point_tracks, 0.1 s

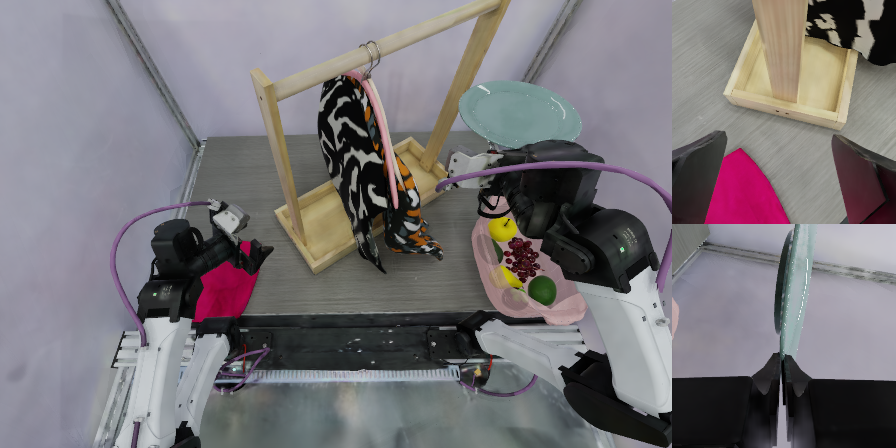R 329 -127 519, 14 -68 72, 0 -73 -68, 2. L -188 28 702, 61 -46 65, 75 60 -28, 86. Camera 852, -2 -50 -87
0: (551.6, 192.3, 0.432)
1: (522.2, 156.6, 0.526)
2: (527.7, 145.0, 0.511)
10: (211.3, 263.7, 0.624)
11: (271.6, 250.2, 0.687)
12: (241.2, 222.5, 0.716)

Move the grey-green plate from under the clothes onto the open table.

0: (554.0, 174.0, 0.477)
1: (526.3, 144.9, 0.572)
2: (531.5, 135.2, 0.559)
10: (211.3, 263.7, 0.623)
11: (271.6, 250.1, 0.687)
12: (241.3, 222.5, 0.716)
